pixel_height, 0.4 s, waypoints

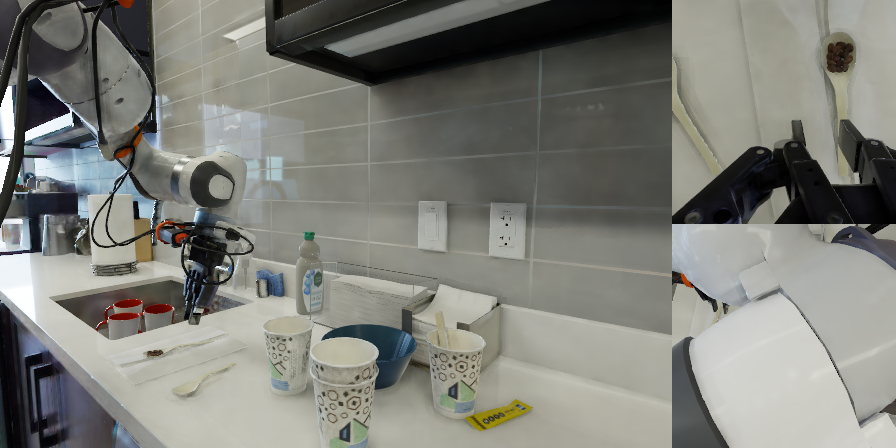R -303 268 795, -22 96 -17, -60 0 80, 27. Camera 350, 0 9 100, 100 1 0

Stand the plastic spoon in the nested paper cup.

R194321064501499499501
